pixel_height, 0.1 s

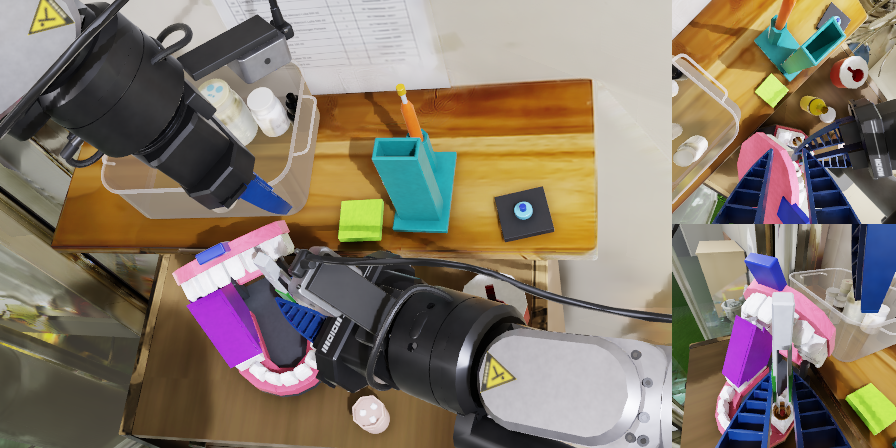R -232 657 281, -81 34 47, 49 -3 87, 16. L -230 573 341, 30 95 -4, 62 -22 -75, 30. Camera 717, -25 85 46, 96 28 0

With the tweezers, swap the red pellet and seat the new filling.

R291291073500500500493 L267197144500500500501
